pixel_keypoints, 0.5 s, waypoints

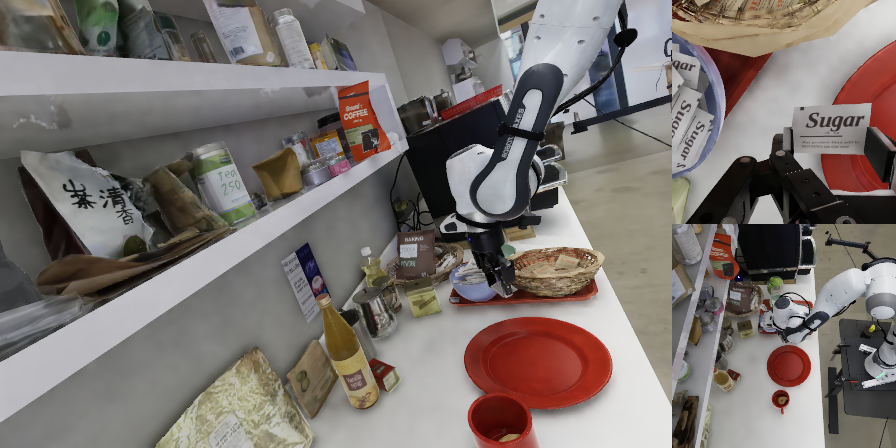R 392 153 776, 35 91 24, 13 20 -97, 56. Camera 548, -36 -91 -21

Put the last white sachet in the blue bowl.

R629503629641558593642567651
